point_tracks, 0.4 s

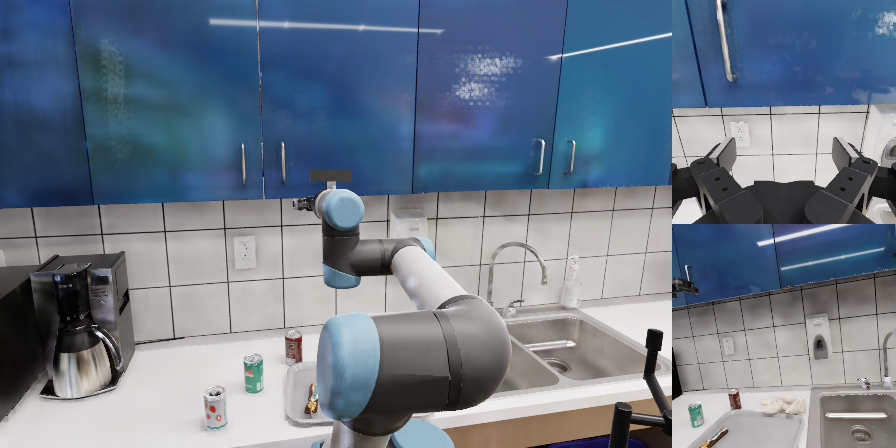R -39 -54 1148, -19 -10 98, 98 -3 19, 85. Camera 784, 0 -98 -22
0: (328.9, 204.9, 1.031)
1: (299.5, 202.7, 1.138)
2: (340.9, 201.8, 1.158)

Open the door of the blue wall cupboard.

0: (327.6, 203.8, 1.020)
1: (297.2, 199.6, 1.126)
2: (339.0, 198.1, 1.147)
